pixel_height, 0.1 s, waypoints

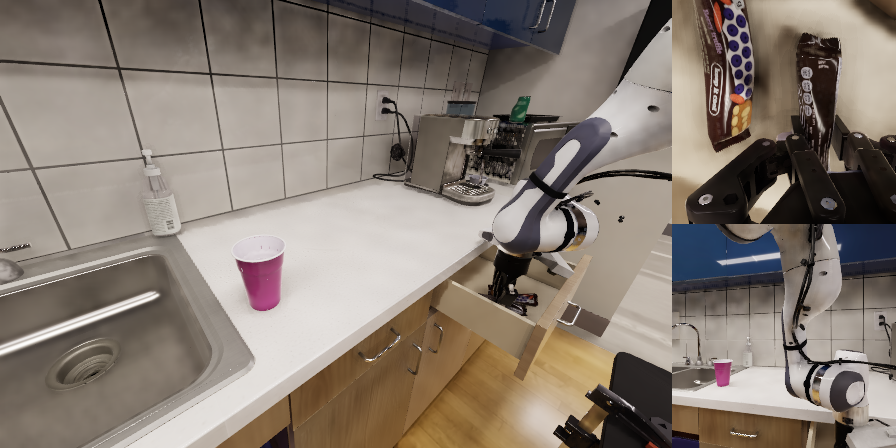R 445 496 568, -1 100 -2, -32 -2 -95, 27. Camera 541, 1 42 91, 100 -2 0

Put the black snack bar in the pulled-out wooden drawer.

R498305042502501499525
